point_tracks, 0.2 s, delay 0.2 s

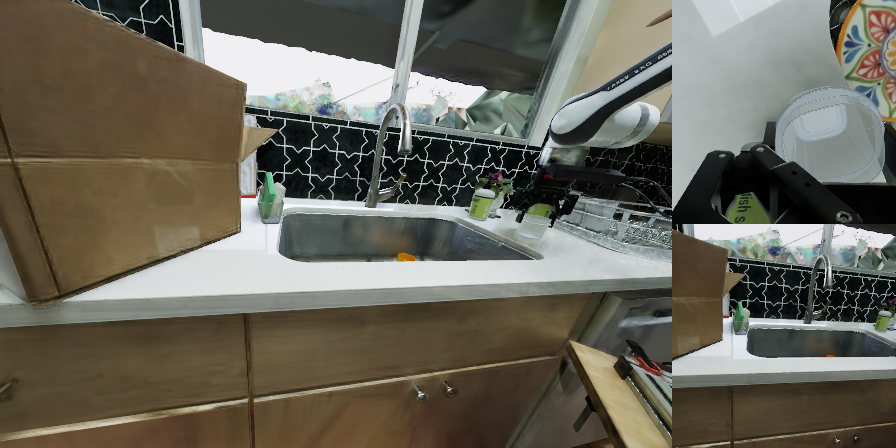R 608 -2 648, -9 94 32, -96 -17 24, 75. Camera 212, 10 -94 -33
0: (549.8, 184.3, 0.609)
1: (552.0, 226.1, 0.636)
2: (515.6, 220.8, 0.659)

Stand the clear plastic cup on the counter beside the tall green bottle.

0: (544.8, 190.0, 0.627)
1: (539.4, 229.4, 0.659)
2: (519.0, 226.2, 0.671)
